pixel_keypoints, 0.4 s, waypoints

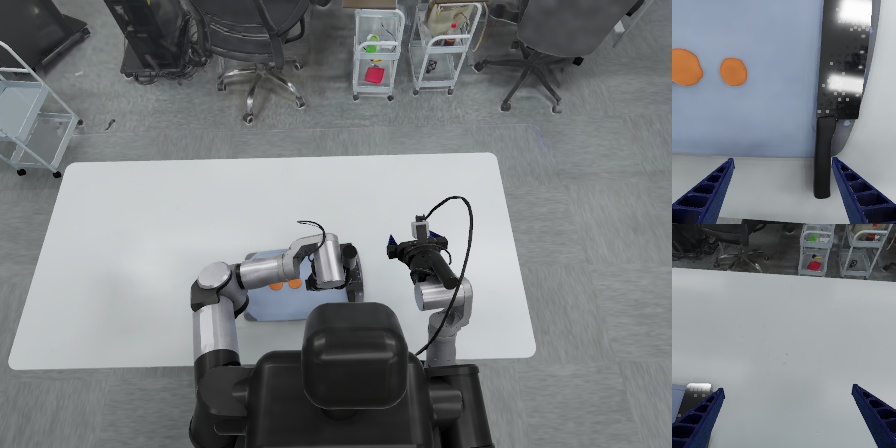R 215 28 1150, -15 -52 84, 98 -17 7, 103. L -12 189 1184, 2 33 94, 98 -17 4, 80. Camera 1275, -1 -40 -92

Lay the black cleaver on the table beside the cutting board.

L517590528530600523502609522
